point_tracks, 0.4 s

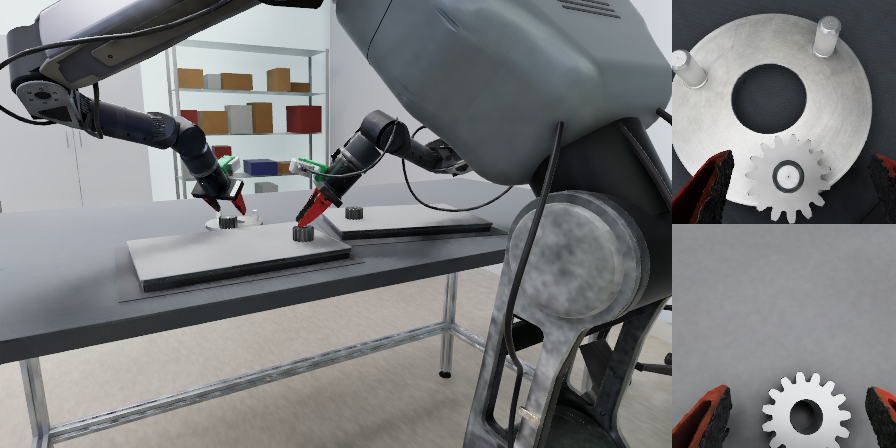R -62 -9 852, -68 73 8, -14 -24 96, 60. L -245 -32 1020, 18 57 80, 95 9 -29, 59. Camera 254, 0 -97 -23
0: (346.4, 173.2, 0.842)
1: (305.4, 224.2, 0.814)
2: (302.5, 214.6, 0.890)
10: (207.9, 175.6, 0.924)
11: (245.0, 211.5, 1.009)
12: (214.4, 208.7, 1.031)

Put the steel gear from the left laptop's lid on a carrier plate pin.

0: (368.3, 156.6, 0.832)
1: (319.4, 198.4, 0.819)
2: (316.8, 193.8, 0.856)
10: (211.6, 147.1, 0.879)
11: (251.7, 185.7, 0.963)
12: (221.5, 180.4, 0.992)
